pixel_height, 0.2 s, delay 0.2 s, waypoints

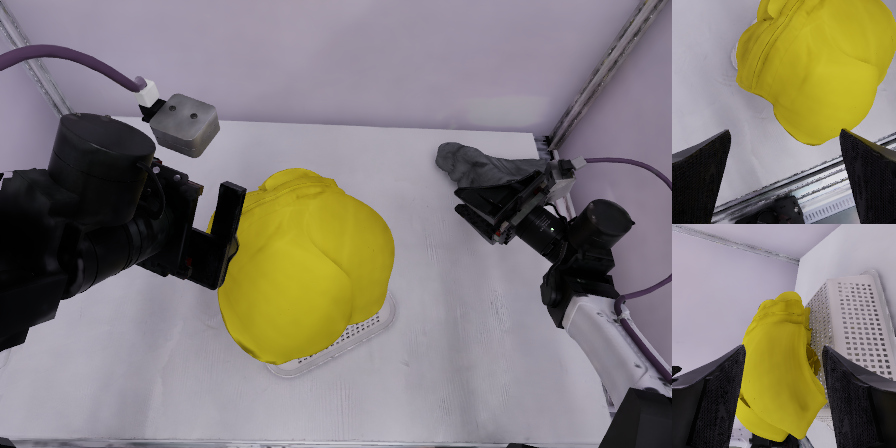R 236 603 394, -65 8 75, 29 94 16, 61. L -130 441 242, 29 66 69, 92 0 -39, 87. Camera 860, 4 87 49, 100 -5 0

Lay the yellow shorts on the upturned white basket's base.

R464201252498498501501 L195225419501498499501
